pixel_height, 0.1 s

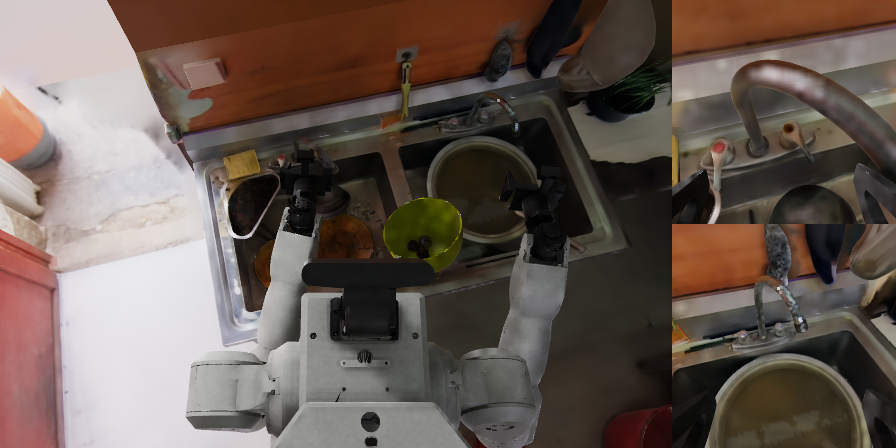R 478 1090 509, 6 37 93, 100 1 -7, 89. L -63 1213 593, 1 48 88, 100 2 -2, 89. Camera 1558, 1 94 33, 100 -1 0

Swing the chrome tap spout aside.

R528176467500500500500 L313164343497504499501
